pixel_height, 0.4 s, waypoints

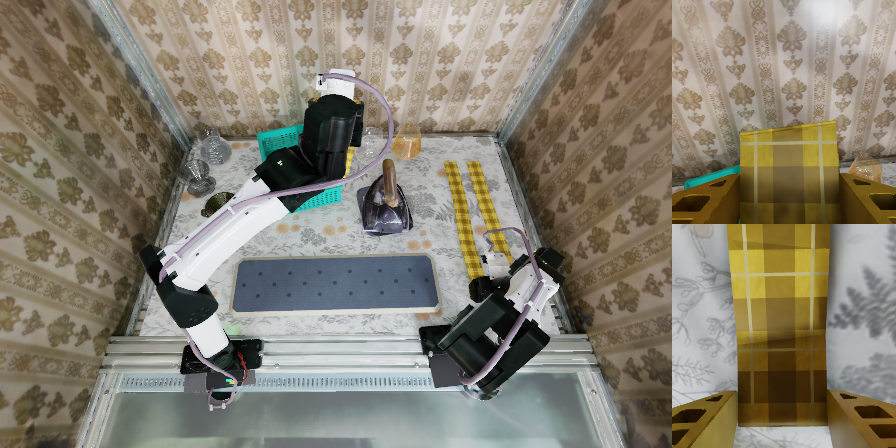R 379 830 261, -6 97 22, 100 5 5, 44. L -7 409 504, 8 15 99, 100 4 -9, 44. Camera 852, -2 87 50, 100 3 0

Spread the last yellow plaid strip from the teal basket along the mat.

R488294021497502495456 L329069529512514492456
